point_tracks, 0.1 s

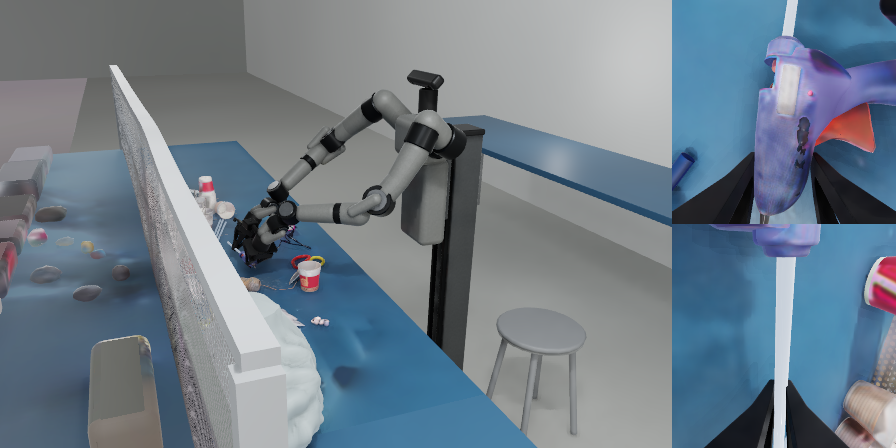R -357 83 2110, -54 84 0, -70 -45 -56, 7. L -276 124 1979, -37 62 69, 82 -13 56, 35. Camera 843, 0 -94 -34
0: (253.4, 218.8, 2.111)
1: (238.0, 249.0, 2.117)
2: (232.0, 245.8, 2.103)
10: (263.3, 239.5, 1.897)
11: (260.1, 259.9, 1.995)
12: (245.3, 262.7, 1.964)

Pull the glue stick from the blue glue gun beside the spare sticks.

0: (253.3, 218.7, 2.112)
1: (237.1, 248.4, 2.117)
2: (232.6, 246.0, 2.106)
10: (263.3, 239.9, 1.895)
11: (255.3, 261.0, 1.984)
12: (250.0, 262.0, 1.973)
